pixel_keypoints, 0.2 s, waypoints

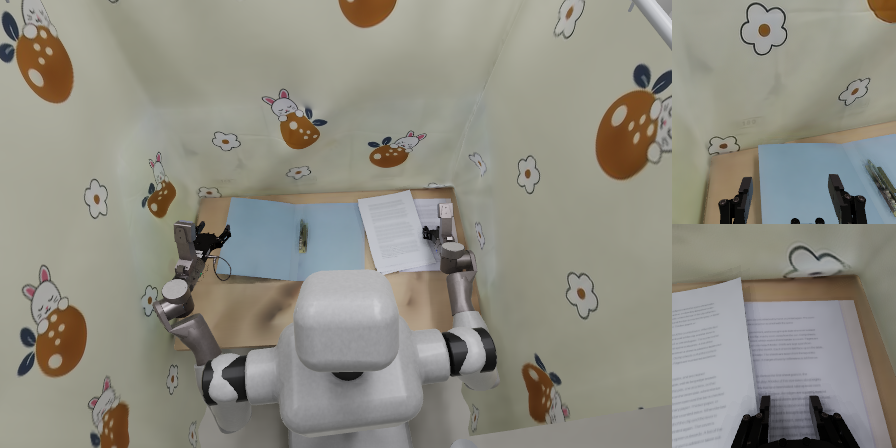R 351 19 1375, -1 -33 95, 100 1 1, 37. L -360 9 1119, 15 -67 73, 99 13 -8, 70. Camera 1212, -3 -52 -85

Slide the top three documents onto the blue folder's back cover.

R603526500586509501604508501
